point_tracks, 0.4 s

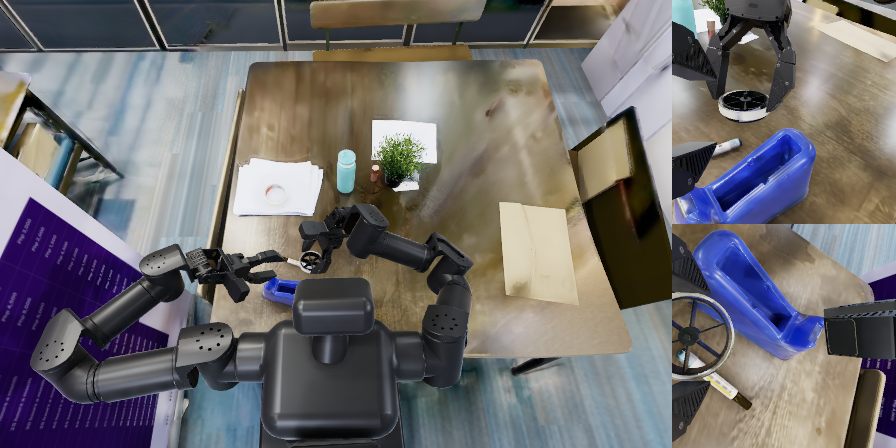R -88 126 1214, -45 61 65, -38 -79 49, 80. L -183 130 1130, 68 0 73, -46 78 43, 59. Camera 1255, 1 -46 -89
0: (325.1, 240.8, 1.136)
1: (314.7, 274.8, 1.190)
2: (304.3, 249.5, 1.238)
10: (243.2, 269.5, 1.042)
11: (271.9, 275.1, 1.147)
12: (281.9, 256.5, 1.113)

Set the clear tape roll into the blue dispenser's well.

0: (321.5, 239.2, 1.127)
1: (307.3, 273.8, 1.166)
2: (298.1, 252.7, 1.213)
10: (240.3, 275.0, 1.053)
11: (272.4, 277.4, 1.152)
12: (279.9, 259.2, 1.111)
